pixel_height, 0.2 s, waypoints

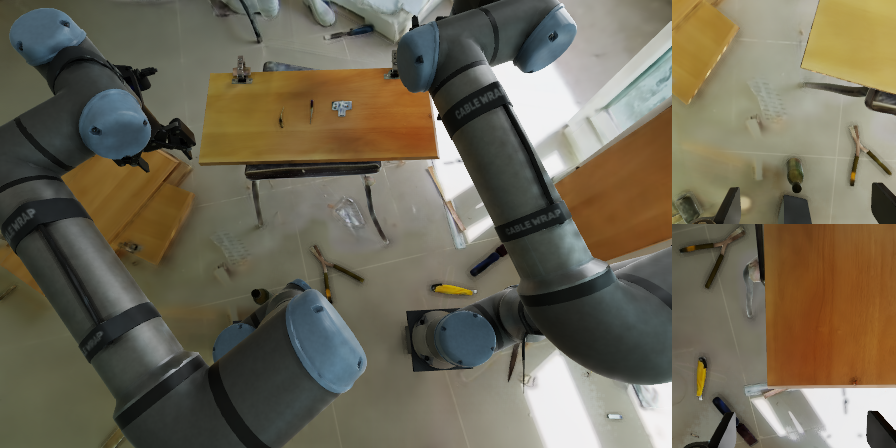R 216 607 494, 0 100 0, -1 0 100, 87. L -361 613 354, 0 100 0, 95 0 31, 87. Camera 1250, -2 94 33, 100 2 0

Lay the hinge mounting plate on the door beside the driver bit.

R444103647500500500501 L170162637500500500501
